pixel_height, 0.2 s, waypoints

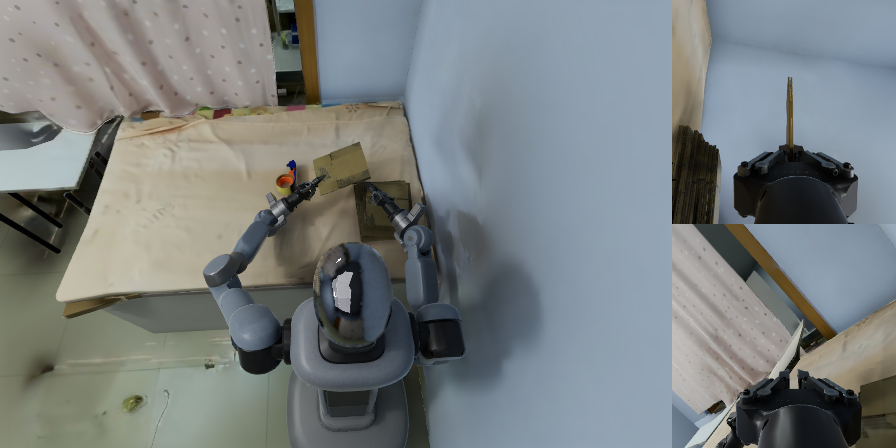R 106 1080 779, -54 7 84, 65 67 37, 11. L -63 1117 840, 80 -31 52, -29 -95 -12, 5. Camera 1300, -1 87 49, 100 1 0

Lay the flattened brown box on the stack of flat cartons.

R368184219500500500501 L323176183500501500496
